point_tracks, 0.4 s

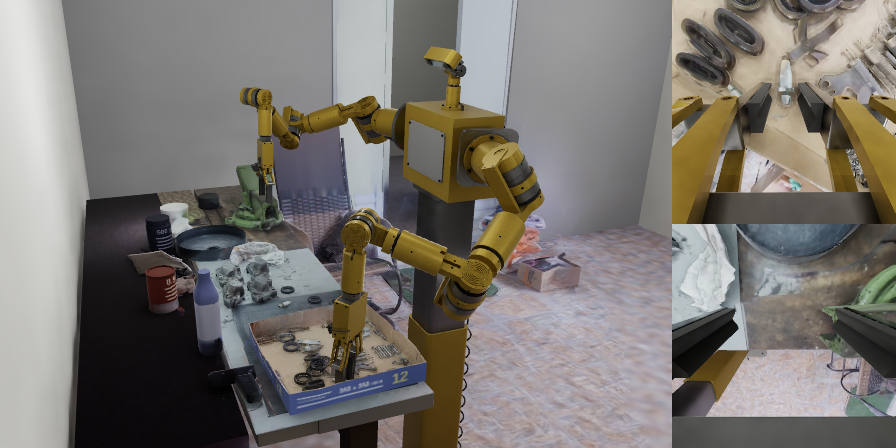R -261 -86 2287, -3 95 31, -34 -30 89, 91. L 20 369 1462, -6 93 38, 52 -29 80, 29. Camera 869, 0 -94 -34
0: (265.3, 168.9, 2.251)
1: (269.2, 204.7, 2.238)
2: (262.0, 196.8, 2.337)
10: (348.1, 336.6, 1.417)
11: (349.9, 375.1, 1.481)
12: (339.3, 385.3, 1.442)

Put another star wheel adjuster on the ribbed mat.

0: (265.0, 168.4, 2.250)
1: (268.9, 204.2, 2.237)
2: (261.8, 196.3, 2.336)
10: (348.0, 336.7, 1.417)
11: (348.4, 376.4, 1.476)
12: (340.7, 383.8, 1.448)
